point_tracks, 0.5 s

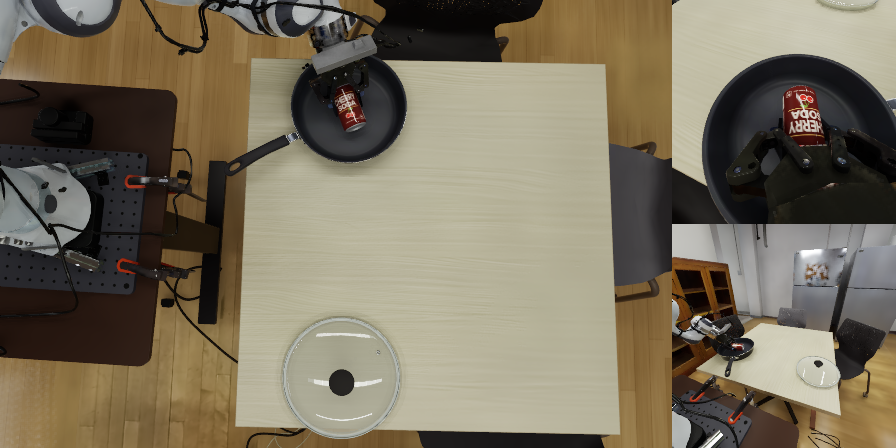R 29 -282 1095, 26 70 66, -93 37 -3, 58. Camera 1103, 0 -10 -99
0: (335.2, 61.0, 1.016)
1: (362.9, 101.8, 1.096)
2: (332.9, 113.5, 1.094)

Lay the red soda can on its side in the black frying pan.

0: (335.9, 61.5, 1.029)
1: (355.9, 105.1, 1.108)
2: (341.2, 110.8, 1.106)
